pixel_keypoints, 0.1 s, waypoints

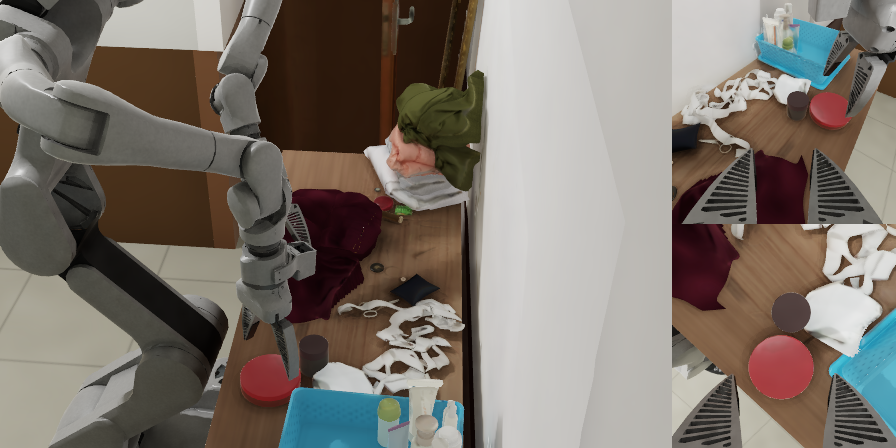R -116 229 1681, 0 81 59, 64 45 -62, 118. L -91 70 1820, 32 95 0, -87 29 -40, 74. Camera 1261, 0 -81 -59

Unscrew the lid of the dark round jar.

R432615500413661500458722502 L433466500430567499475542500
